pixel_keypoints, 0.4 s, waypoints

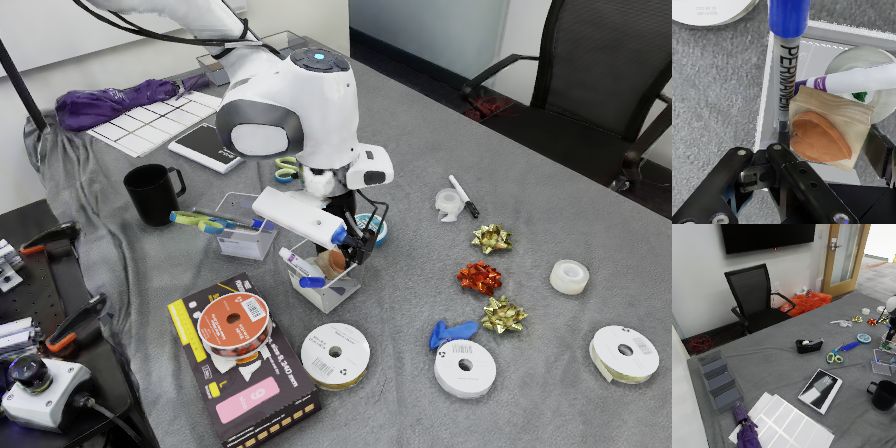R 1 63 771, 6 75 66, -78 -38 50, 57. Camera 613, -5 -74 -67

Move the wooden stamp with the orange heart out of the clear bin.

R493471496506561511491549483
